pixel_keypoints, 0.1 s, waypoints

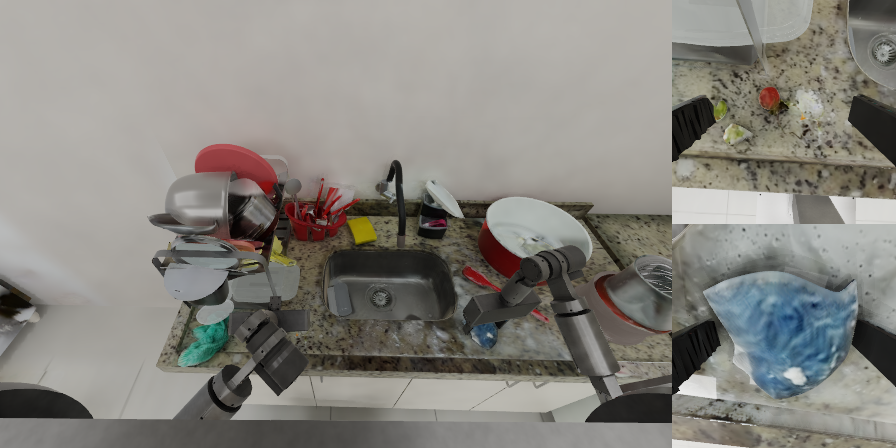R 428 300 848, 0 68 73, 99 -12 12, 95. L -145 250 769, -2 27 96, 100 -4 3, 96. Base. Camera 846, 0 -68 -74

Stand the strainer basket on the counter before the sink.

R666621485627656487667645488 L437644501466639501426642501 B500500499
